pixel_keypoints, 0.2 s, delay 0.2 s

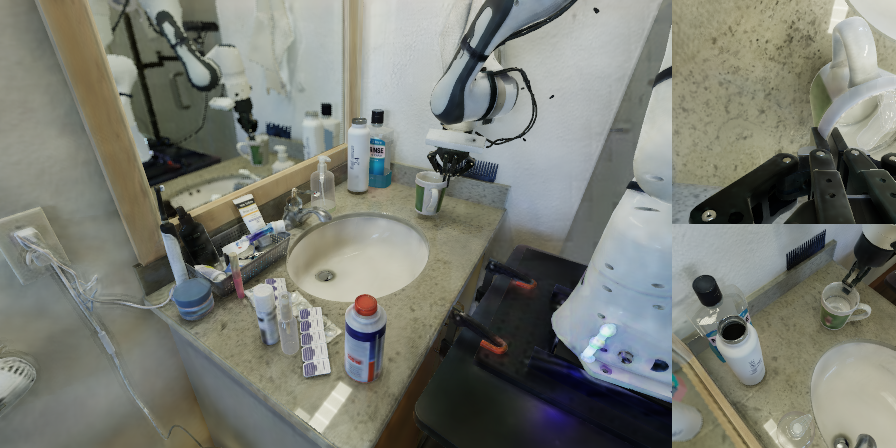R 319 -121 950, 2 79 62, -90 -26 36, 7. Camera 499, -1 -86 -51

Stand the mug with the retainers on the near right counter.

R648381471639440477633438474
